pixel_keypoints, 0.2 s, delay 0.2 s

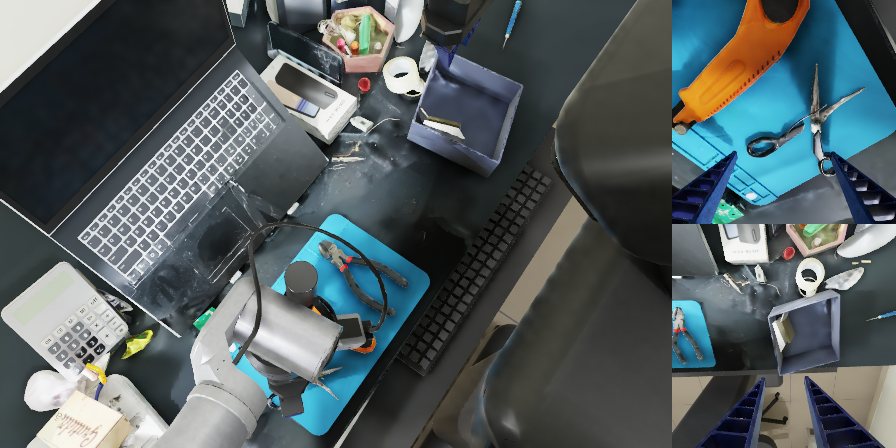R 157 -230 832, 0 33 94, 58 -76 27, 41. L -75 202 920, 0 33 94, 23 92 -32, 96. Camera 955, 0 -33 -94

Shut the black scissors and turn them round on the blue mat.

R637151500604267499631216501 L446686498462762498442647498
